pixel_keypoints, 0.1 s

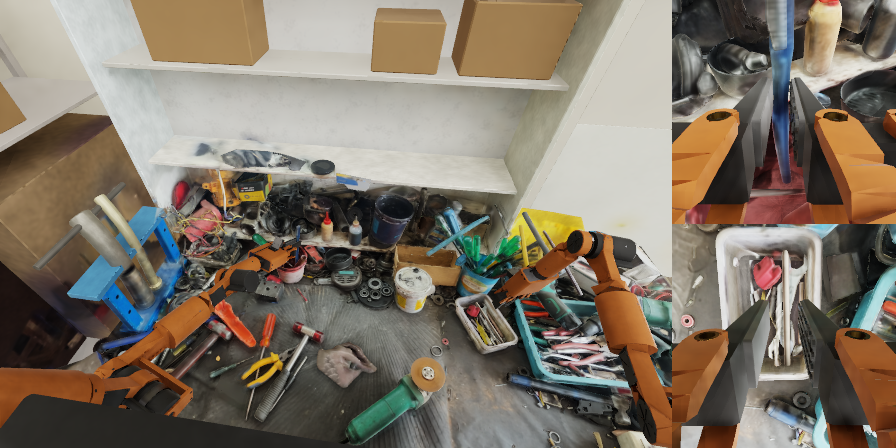R 467 222 902, -5 57 82, 97 -15 17, 20. L -137 64 1080, 44 -22 87, 86 37 -34, 11. Base. Head 8 44. Camera 927, 0 -72 -69

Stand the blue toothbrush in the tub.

R687591500657619499671615501 L439544500466533498454525503 B500500500 E500500
